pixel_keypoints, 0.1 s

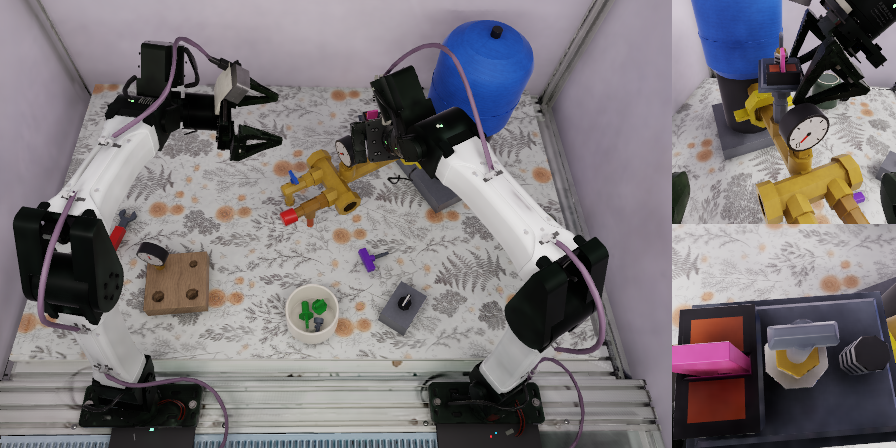R 91 -154 886, -11 -20 97, 99 -15 8, 92. L -105 -176 835, 96 2 28, 13 86 -49, 92. Camera 956, 4 -49 -87

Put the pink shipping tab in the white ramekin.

R578381444520375442587358451 L362333500439383499435304502
